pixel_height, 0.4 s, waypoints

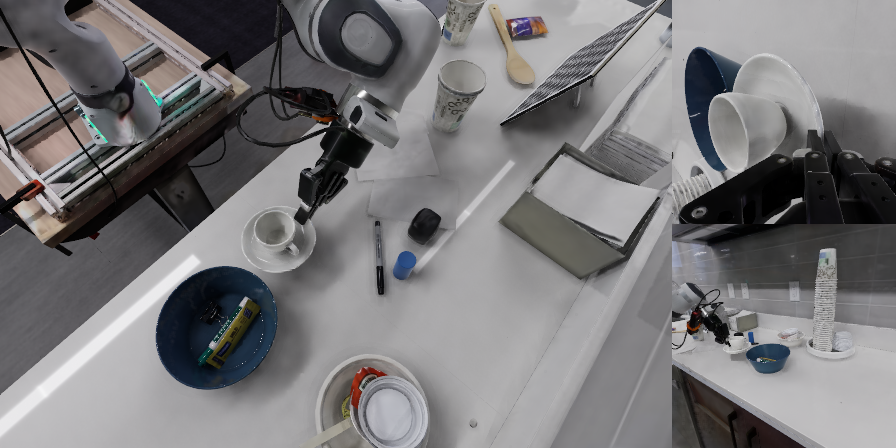R -53 540 290, -51 64 -58, 42 77 48, 6. Camera 605, 0 89 45, 100 0 0

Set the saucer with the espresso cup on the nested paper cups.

R304208082501497500495
